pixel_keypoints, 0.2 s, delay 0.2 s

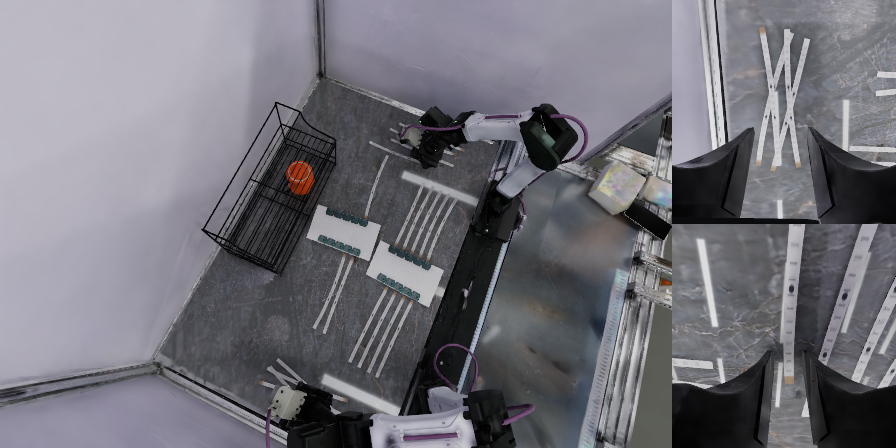R 308 -216 1254, -32 20 93, 31 -90 30, 26. L -80 439 896, -59 -3 81, 43 -86 28, 49. Camera 1142, 1 -31 -95

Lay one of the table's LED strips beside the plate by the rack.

R609387501587417500591396503 L494803498473746500459793499
